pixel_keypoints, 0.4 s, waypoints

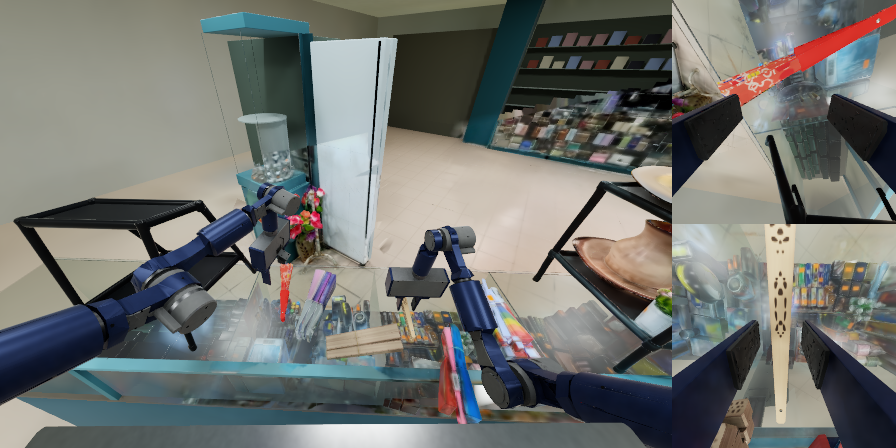R 223 260 731, 0 73 68, 100 2 -2, 39. L -207 156 766, -11 77 63, -31 58 -76, 85. Base. Camera 658, 0 -82 -58

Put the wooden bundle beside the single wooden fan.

R580585487560617489581617489 L436531500430589494447551504 B500500500
